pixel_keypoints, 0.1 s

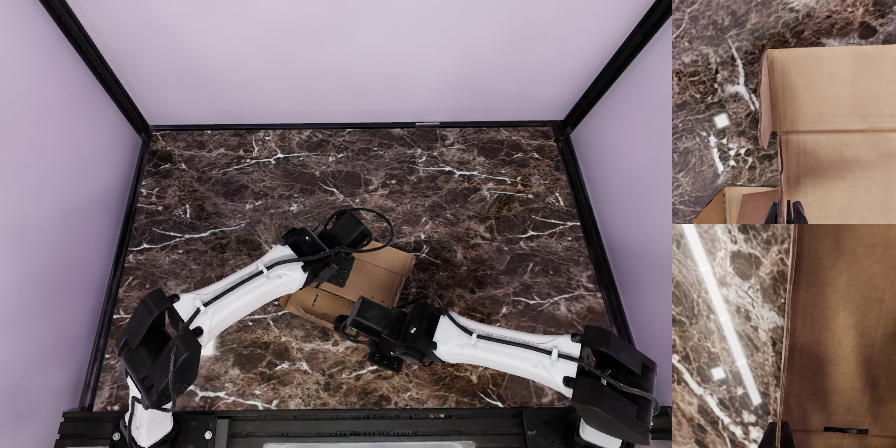R 89 251 844, -18 36 92, 34 -85 40, 3. L -15 84 866, 7 11 99, 93 36 -10, 2. Camera 908, -1 -42 -91

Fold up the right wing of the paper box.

R560671500541685501544673499 L487555499496558500489555499
